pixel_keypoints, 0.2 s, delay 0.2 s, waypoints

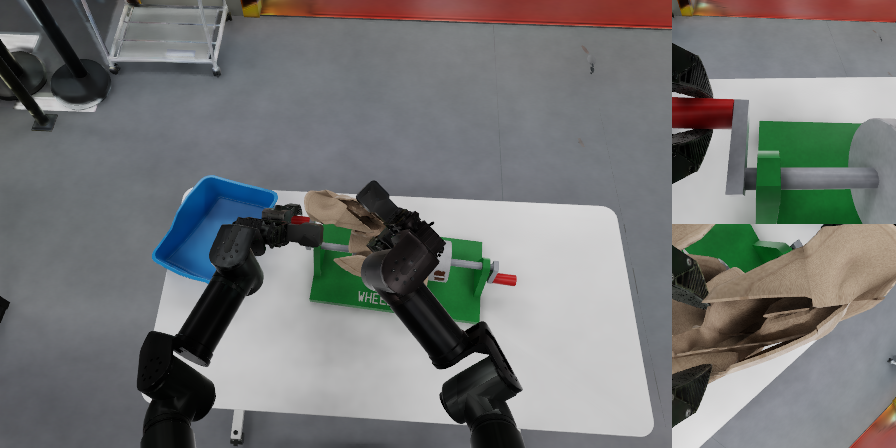R 109 15 1256, -17 -3 99, 70 -71 10, 53. L -95 -9 1399, 29 -10 95, -9 99 13, 27. Camera 1354, -2 -45 -89

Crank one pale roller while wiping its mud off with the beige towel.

R562517504541523505552507502 L445514518462513515463501518
